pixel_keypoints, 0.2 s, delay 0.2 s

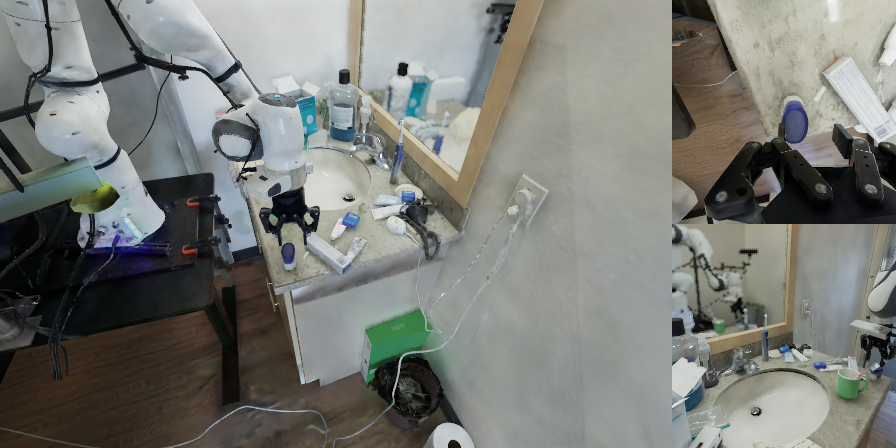R -107 43 792, 0 80 60, 100 -3 4, 58. Camera 658, 1 -72 -69

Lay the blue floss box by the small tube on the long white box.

R469432529456490535485493528
